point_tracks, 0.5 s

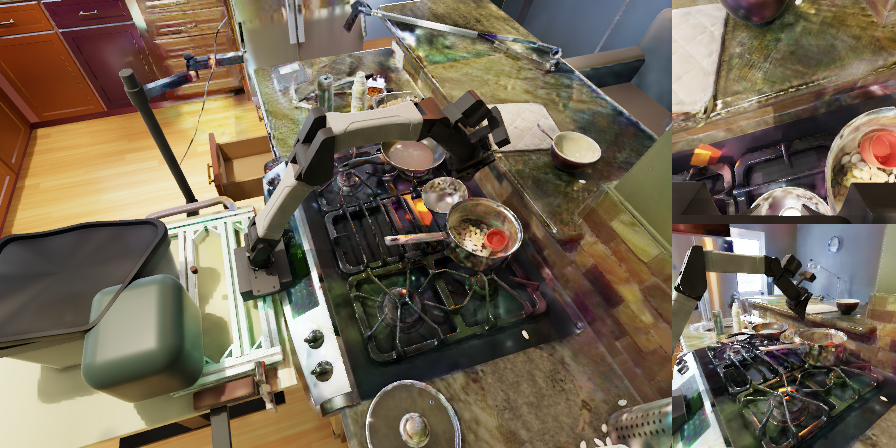R 329 -128 919, 70 31 64, 4 88 -47, 34. Camera 865, 0 -58 -81
0: (441.0, 153.2, 0.842)
1: (463.1, 165.1, 0.932)
2: (467.5, 182.5, 0.907)

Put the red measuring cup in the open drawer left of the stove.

0: (464.1, 182.0, 0.767)
1: (488.0, 195.2, 0.852)
2: (493.0, 214.5, 0.824)
